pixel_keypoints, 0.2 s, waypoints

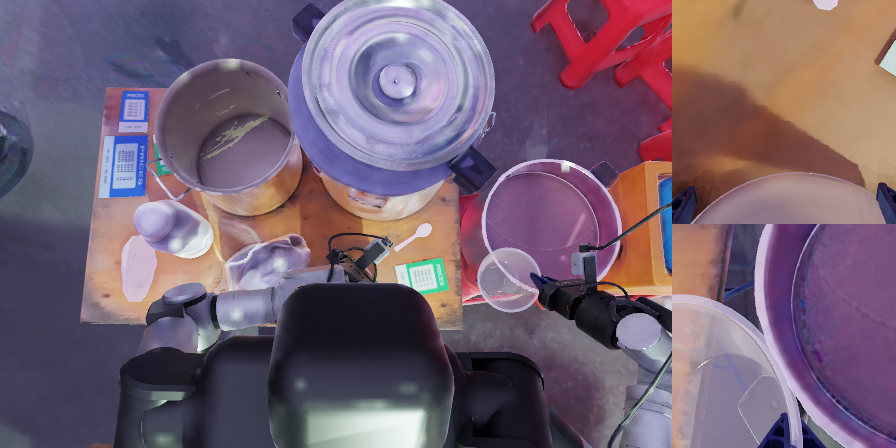R 440 114 1036, -33 -39 86, 94 -6 33, 3. L 64 111 1133, 31 -12 94, 69 71 -13, 91. Camera 1151, 0 -18 -98

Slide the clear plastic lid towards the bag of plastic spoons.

R738620501694576502700576499 L505601498537607496503554497
